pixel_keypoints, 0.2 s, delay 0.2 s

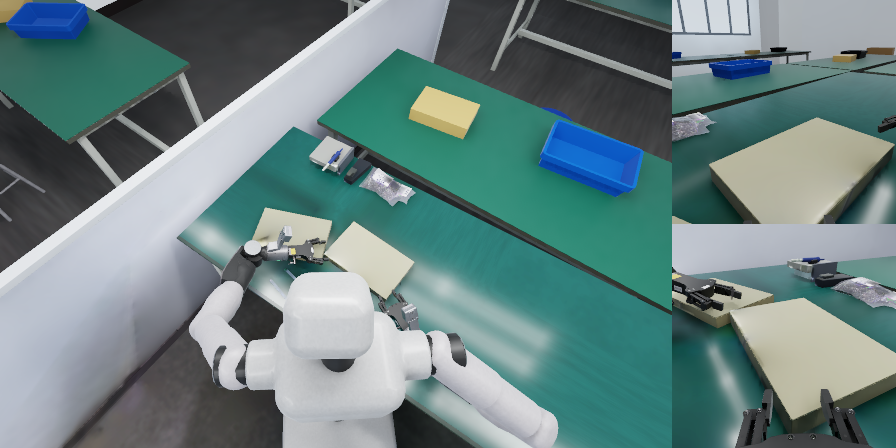R 183 257 1253, -41 -65 64, 91 -35 22, 46. L -46 101 1343, 96 -2 28, 17 83 -52, 69. Camera 1256, 0 -53 -85

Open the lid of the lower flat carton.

R569652501544615502558606500 L458544502492559500487525504
